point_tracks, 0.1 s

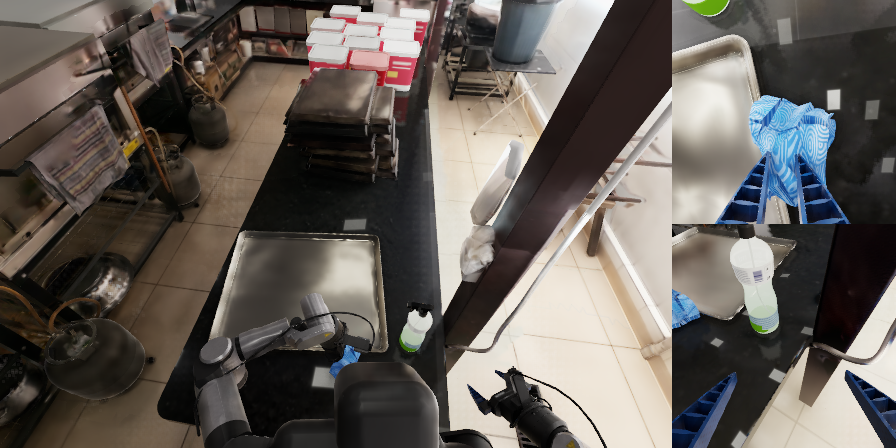R 444 469 986, -34 -17 93, 92 -27 28, 101. L 22 422 1107, 30 59 75, -23 81 -54, 21. Camera 1240, 2 -67 -74
0: (518.9, 408.8, 0.875)
1: (468.5, 389.4, 0.969)
2: (500.5, 372.9, 1.003)
10: (331.8, 338.1, 1.016)
11: (341.4, 356.1, 1.095)
12: (344.0, 343.7, 1.118)

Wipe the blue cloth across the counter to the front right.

10: (320.1, 326.2, 1.038)
11: (328.2, 340.8, 1.128)
12: (330.0, 335.1, 1.138)
